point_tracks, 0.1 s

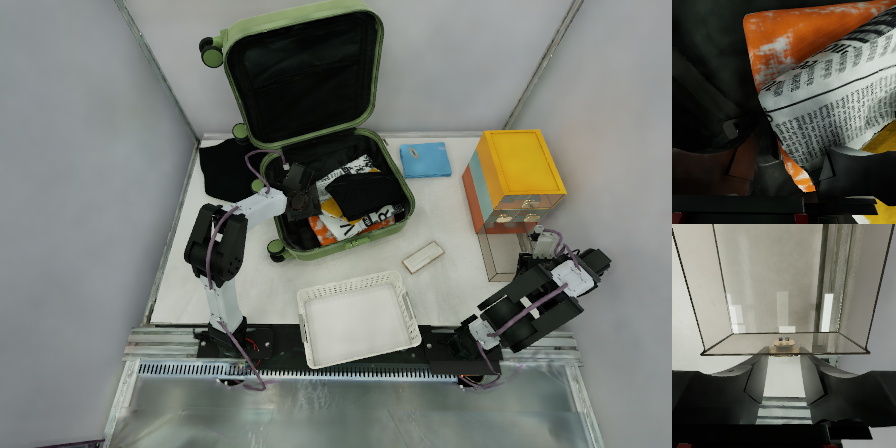R 527 159 940, 1 -4 100, 100 -1 -1, 39. L -86 -30 1078, 14 2 99, 96 -23 -14, 56. Camera 956, -3 -49 -87
0: (550.1, 290.9, 0.820)
1: (512.7, 280.6, 0.940)
2: (533.8, 280.3, 0.940)
10: (300.0, 212.8, 0.959)
11: (320.7, 211.9, 1.073)
12: (298.1, 217.5, 1.083)

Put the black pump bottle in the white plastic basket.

0: (550.0, 291.0, 0.821)
1: (519.9, 279.5, 0.941)
2: (527.1, 279.4, 0.940)
10: (300.0, 212.8, 0.959)
11: (320.7, 211.8, 1.073)
12: (297.9, 217.5, 1.083)
